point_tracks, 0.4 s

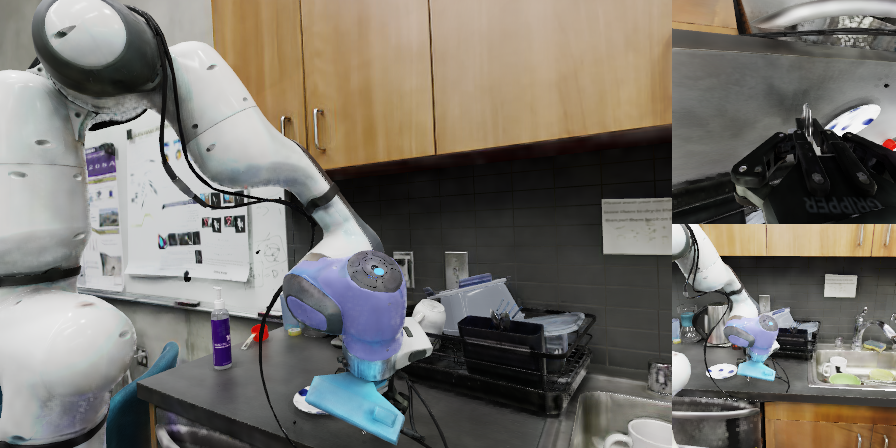R 59 334 701, 3 81 58, -89 -24 39, 18. Camera 387, -5 -100 -2
0: (370.8, 374.7, 0.631)
1: (379.8, 420.1, 0.694)
2: (359.7, 410.8, 0.709)

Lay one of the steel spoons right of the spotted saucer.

0: (378.3, 376.8, 0.628)
1: (383.6, 421.4, 0.692)
2: (372.9, 416.6, 0.700)
